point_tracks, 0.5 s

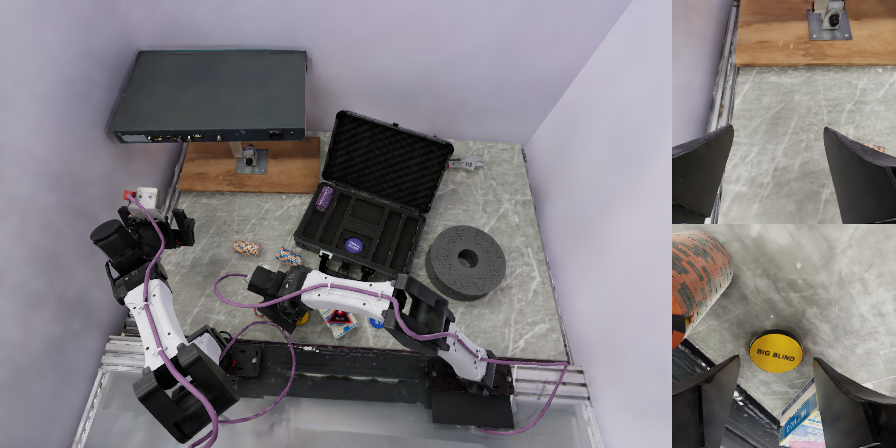R -99 231 925, -21 34 92, 54 -74 40, 66. L -392 -9 859, 3 -67 74, 100 4 -1, 83. Camera 956, 2 -46 -89
0: (303.3, 307.1, 0.815)
1: (287.8, 327.3, 0.908)
2: (307.2, 299.4, 0.942)
10: (152.3, 256.9, 0.769)
11: (194.4, 221.1, 0.858)
12: (151.7, 219.3, 0.859)

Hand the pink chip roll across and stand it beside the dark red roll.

0: (303.2, 301.6, 0.771)
1: (288.6, 324.6, 0.864)
2: (307.8, 294.1, 0.899)
10: (152.4, 257.0, 0.770)
11: (194.4, 221.1, 0.859)
12: (151.7, 219.4, 0.859)
